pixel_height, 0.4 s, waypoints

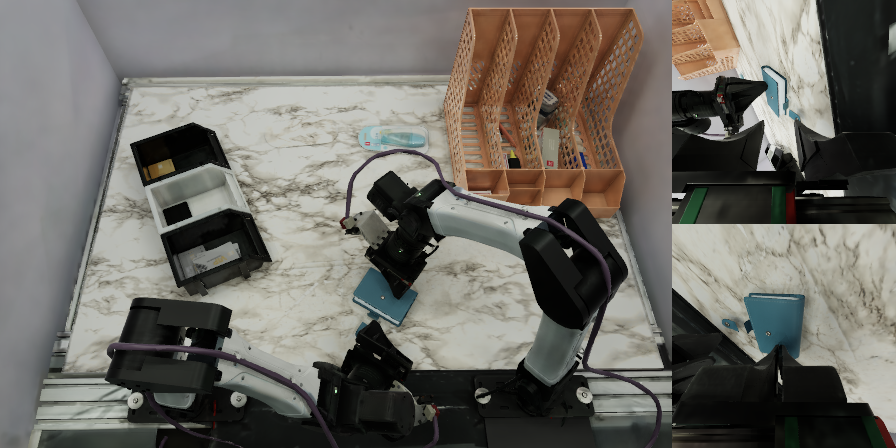R 113 918 367, -30 94 -15, 53 29 79, 3. L 62 896 264, 47 56 69, -28 83 -48, 49. Camera 955, 0 87 49, 100 0 0

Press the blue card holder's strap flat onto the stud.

R398289025502499496501 L363341036503496503501
